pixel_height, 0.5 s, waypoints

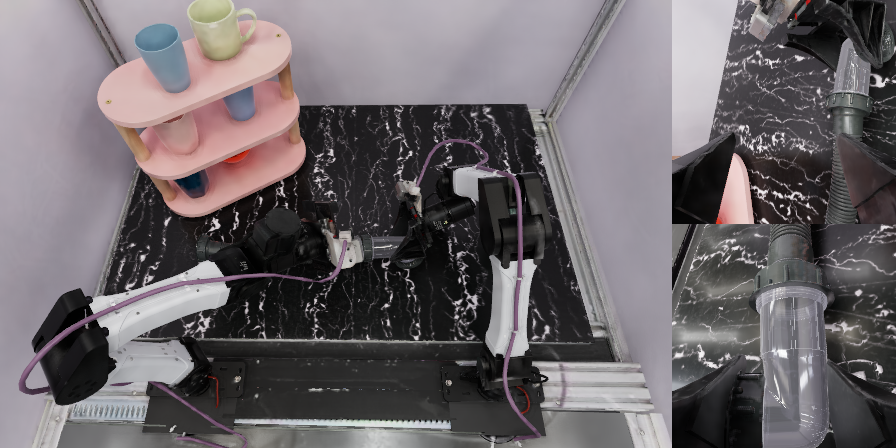R 108 915 463, -92 30 -25, -12 38 91, 63. L -12 752 430, 78 34 52, 19 67 -72, 86. Camera 953, -2 87 50, 100 3 0

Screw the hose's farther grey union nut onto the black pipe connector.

R393246042500500500460 L341226199500500500499
